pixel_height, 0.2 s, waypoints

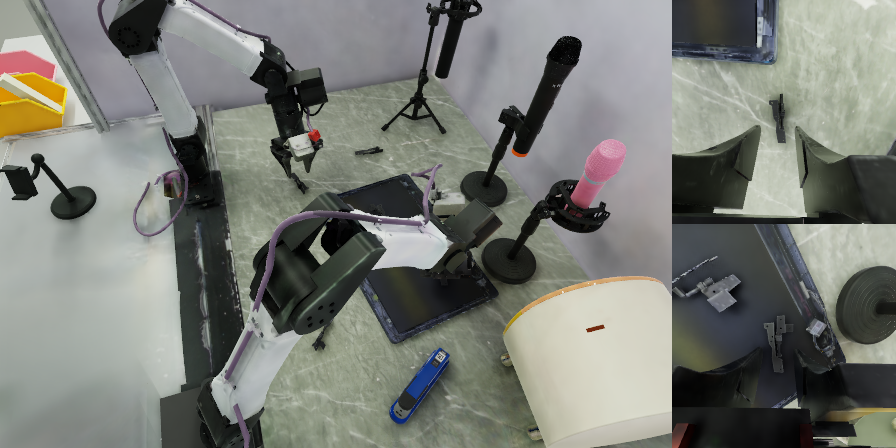R 225 711 441, 23 80 56, 97 -20 -13, 42. L -83 693 698, 23 86 -46, -89 -1 -46, 43. Camera 741, 1 79 61, 100 -1 0

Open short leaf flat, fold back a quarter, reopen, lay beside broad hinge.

R441270026498500502501 L298171048500500501501
